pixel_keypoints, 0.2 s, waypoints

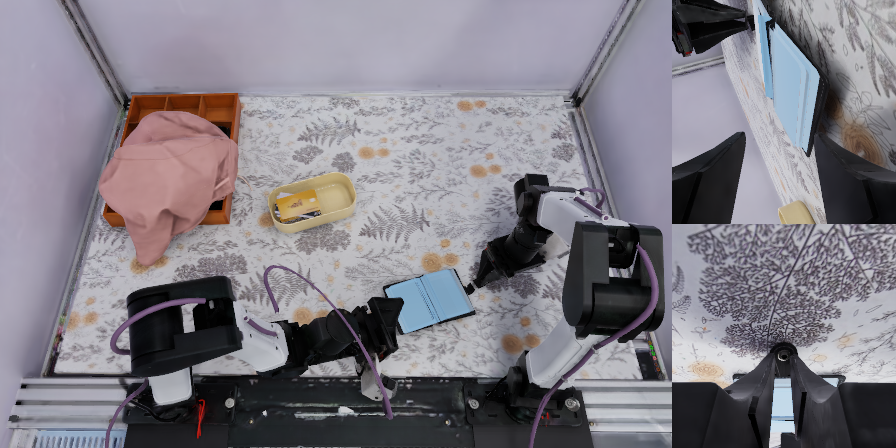R 305 107 1024, -7 53 84, 35 80 -48, 13. L 106 167 953, 86 -5 51, -39 58 72, 51. Camera 964, -2 -50 -87

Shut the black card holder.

R670536505645569505655593502 L514640515556640515574617522
